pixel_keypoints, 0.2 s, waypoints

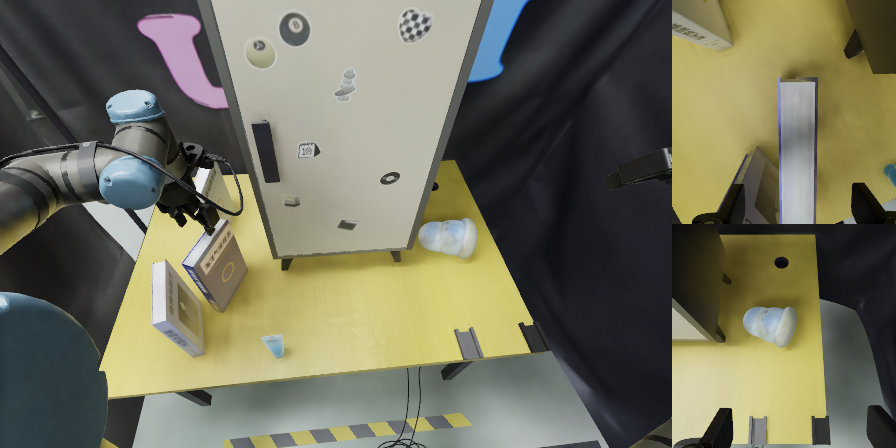R 453 -65 485, -5 17 98, 99 -9 6, 88. L -323 8 751, 0 61 79, 95 26 -20, 72. Camera 915, 0 -61 -79

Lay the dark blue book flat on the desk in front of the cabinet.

L343453502381514501344498503
